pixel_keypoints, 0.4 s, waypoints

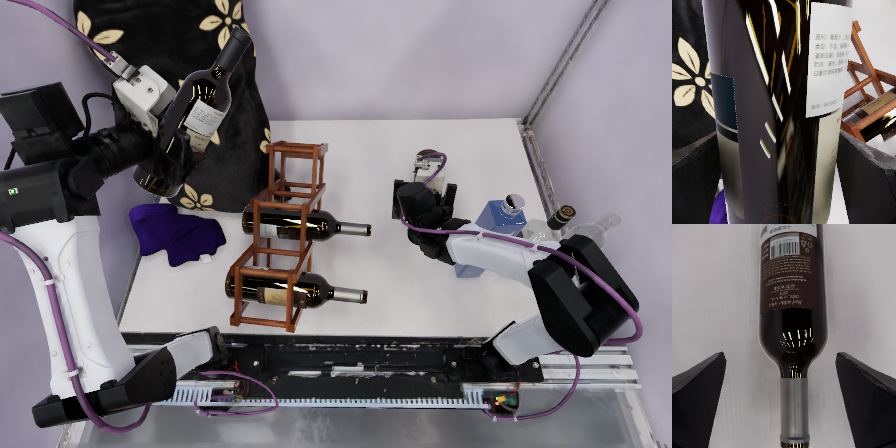R 213 -54 878, 21 -54 81, 98 10 -19, 83. L -252 -141 579, 49 -52 69, 77 63 -7, 75. Camera 853, -3 -49 -87

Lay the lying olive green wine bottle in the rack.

R586515505566477512610481505 L281417500360388503336357498
